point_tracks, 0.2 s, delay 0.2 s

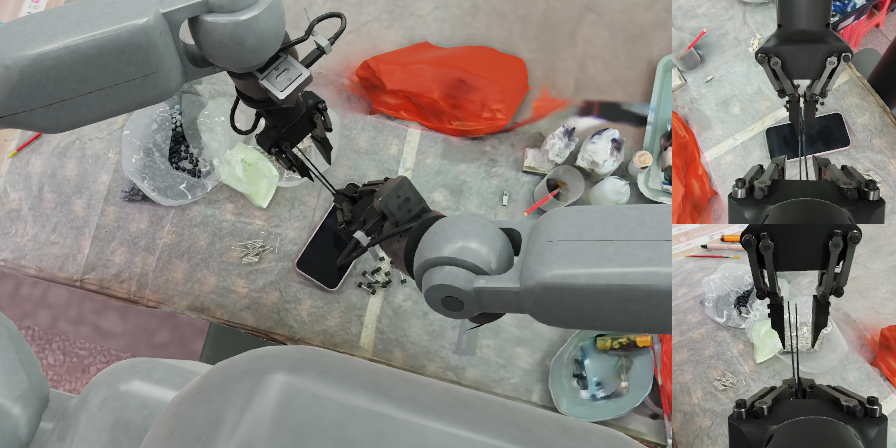R 2 -39 971, -41 -25 88, 71 -69 14, 6. L -23 -73 952, 29 46 84, -71 69 -13, 32. Camera 1099, 0 -20 -98
0: (379.6, 216.4, 0.866)
1: (330.5, 201.5, 0.969)
2: (344.6, 188.0, 0.972)
10: (286.0, 114.4, 0.851)
11: (304.2, 181.5, 0.949)
12: (332.2, 154.5, 0.956)

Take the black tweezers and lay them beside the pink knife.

0: (379.6, 216.5, 0.866)
1: (332.3, 199.9, 0.969)
2: (342.9, 189.7, 0.972)
10: (291.7, 123.9, 0.867)
11: (317.0, 181.2, 0.966)
12: (327.7, 170.9, 0.969)
